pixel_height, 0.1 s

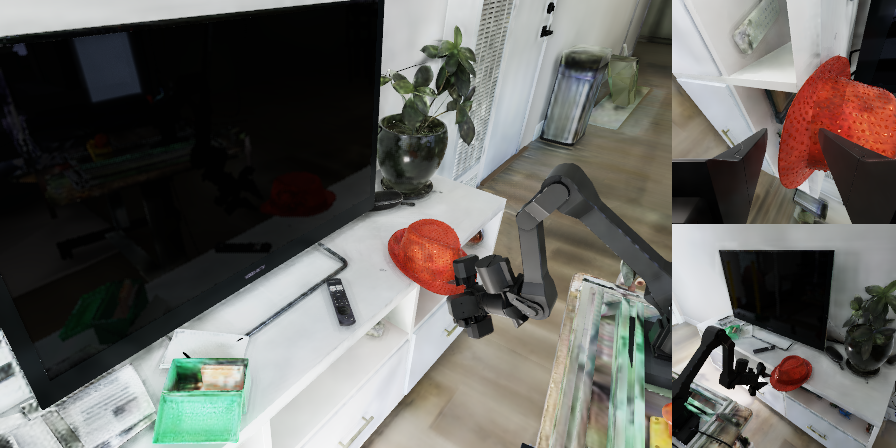R 304 731 849, -39 51 77, -25 -86 44, 47. Camera 944, 1 54 84, 100 -2 0

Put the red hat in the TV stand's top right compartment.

R451292207505500503491
